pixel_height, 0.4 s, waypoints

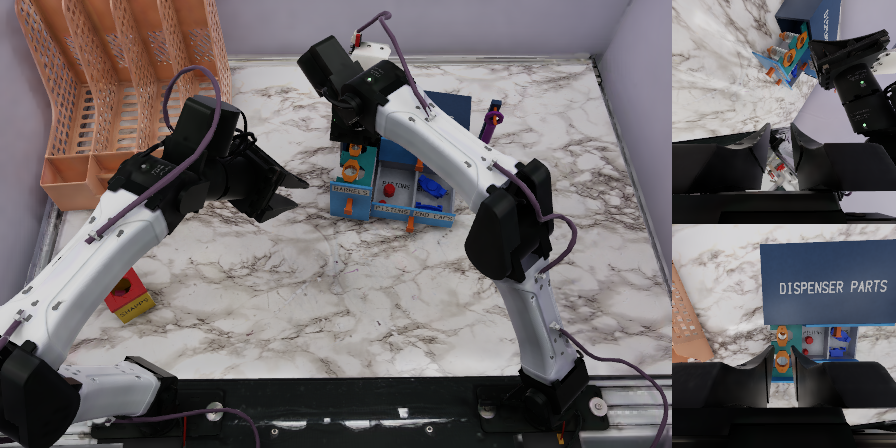R 40 756 612, 10 77 63, 99 1 -17, 28. L -63 687 449, 49 71 51, 49 -71 51, 32. Camera 917, 1 87 50, 100 -1 0

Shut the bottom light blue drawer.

R357132163501500500499 L290190230500500500501
